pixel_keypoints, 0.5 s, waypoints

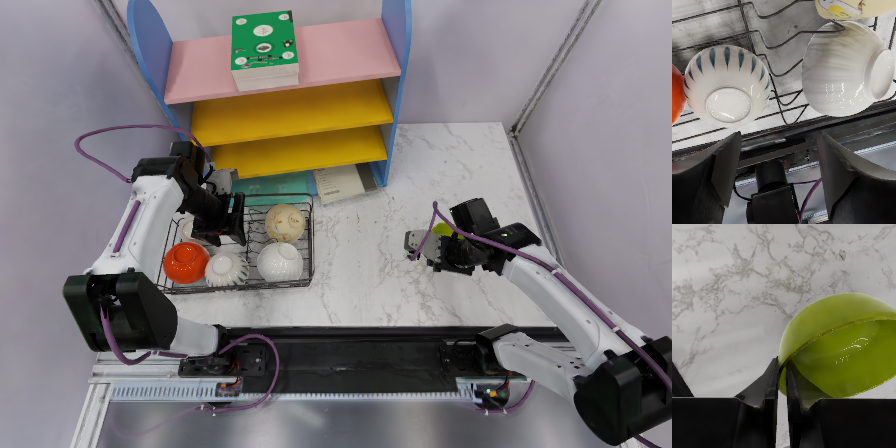R 267 95 801, -26 23 94, 16 -95 28, 5. L -248 36 779, 26 36 89, 96 -3 -27, 62. Camera 859, -3 -50 -87

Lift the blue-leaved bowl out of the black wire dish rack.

R649551514627572515627561513 L359498522397537522367533508
